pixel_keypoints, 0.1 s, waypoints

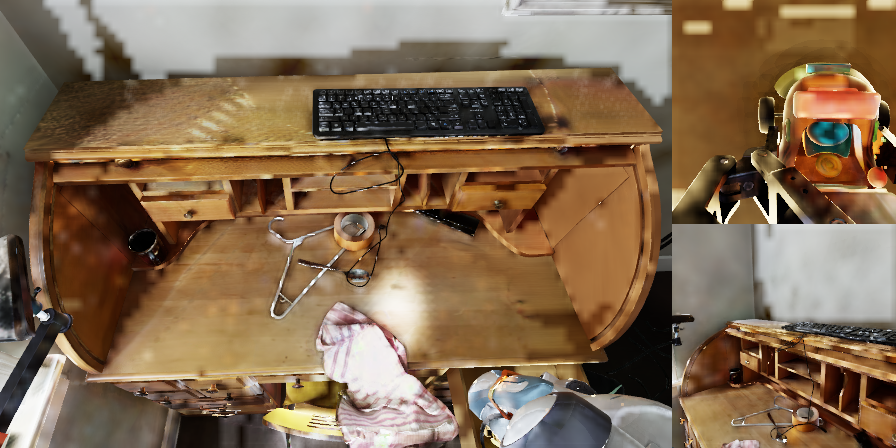R 421 495 899, -1 57 82, -100 2 -3, 70. Camera 1082, 0 -57 -82

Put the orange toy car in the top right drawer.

R688790514677798512657799513
